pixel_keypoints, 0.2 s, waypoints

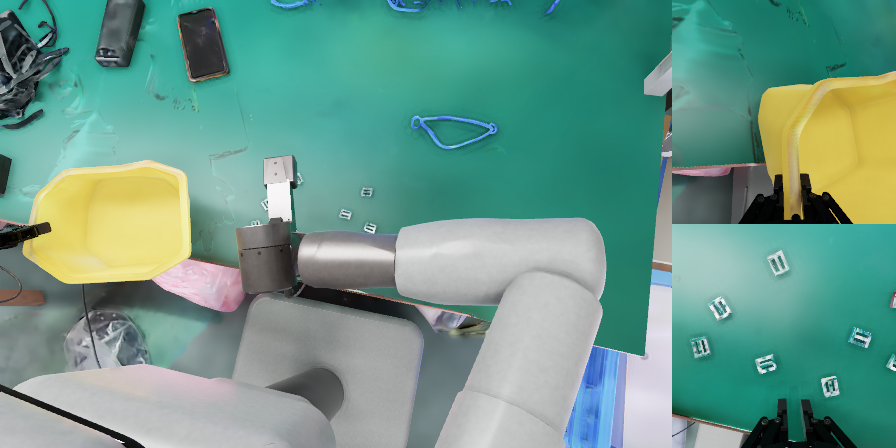R -54 42 862, 11 1 99, 99 -7 -10, 13. L -486 7 820, 64 -27 72, 75 0 -66, 14. Camera 873, -12 -22 -97

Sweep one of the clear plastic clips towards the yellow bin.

R456541501461537500476537501 L128636482210609486207604475
